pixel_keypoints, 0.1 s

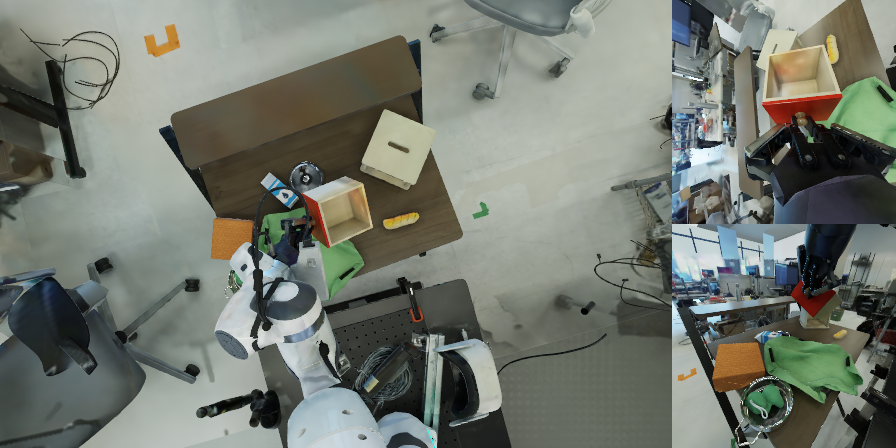R -65 1 921, 31 -57 76, 14 82 56, 23. Camera 1126, 0 -6 -100

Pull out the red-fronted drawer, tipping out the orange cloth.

R460550521482497526484508509
